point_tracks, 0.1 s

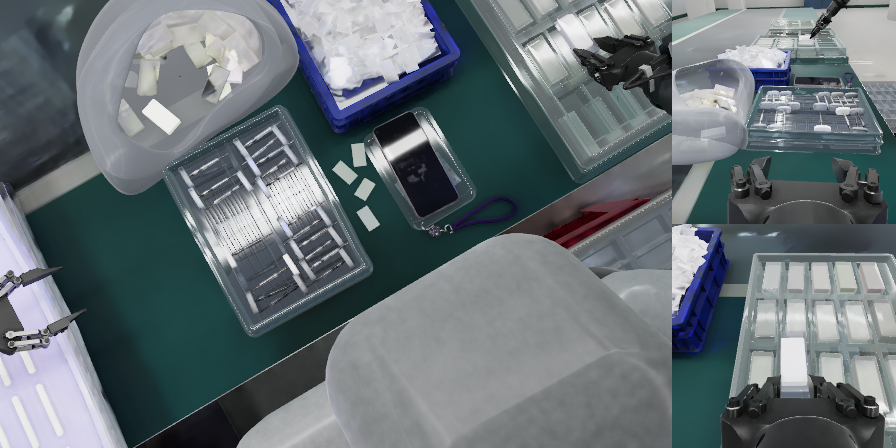R 385 -272 1286, -34 -41 85, 85 -53 8, 31. L -379 95 1184, 76 -38 52, 51 85 -14, 70. Camera 1336, 0 -16 -99
0: (636.2, 66.7, 1.185)
1: (572.5, 55.4, 1.284)
2: (599.6, 38.6, 1.288)
10: (-14.8, 328.6, 1.121)
11: (83.5, 318.5, 1.177)
12: (53.8, 264.0, 1.190)

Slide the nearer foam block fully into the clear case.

0: (638.5, 65.6, 1.186)
1: (578.2, 52.1, 1.286)
2: (600.1, 39.0, 1.289)
10: (-14.8, 328.5, 1.121)
11: (83.6, 318.5, 1.177)
12: (53.6, 263.7, 1.190)
